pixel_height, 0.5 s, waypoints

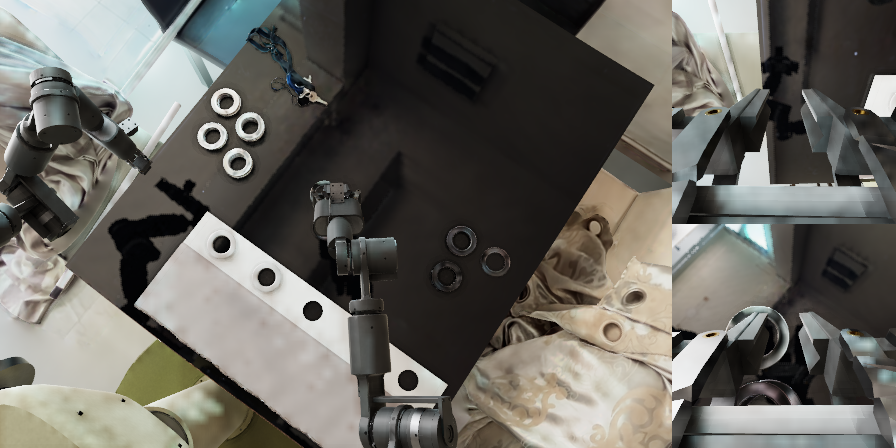R 0 1176 307, -3 83 56, 100 0 4, 28. L -425 1089 347, 2 100 -6, 82 -4 -57, 29. Camera 1202, 0 98 19, 100 0 0

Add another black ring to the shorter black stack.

R337192017500500499503 L137162113500500500502
